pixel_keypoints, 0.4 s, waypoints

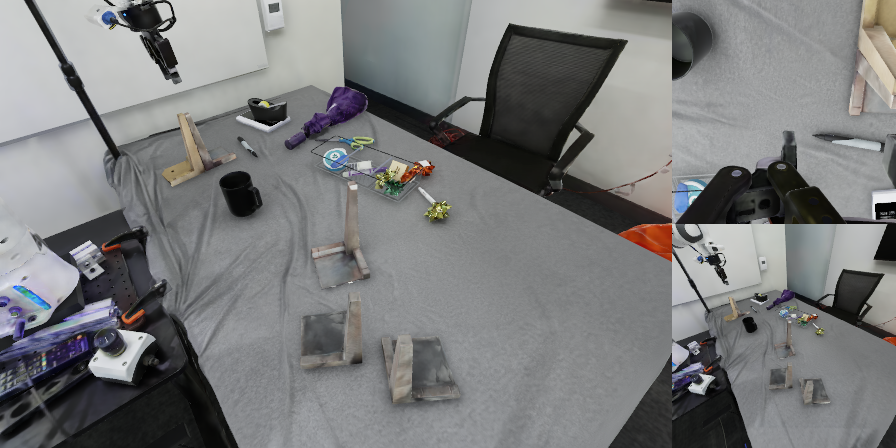R -416 -373 868, 16 71 69, -64 -46 62, 56. Camera 611, -6 -73 -68

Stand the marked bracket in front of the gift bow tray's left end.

R331253644353325634341312628
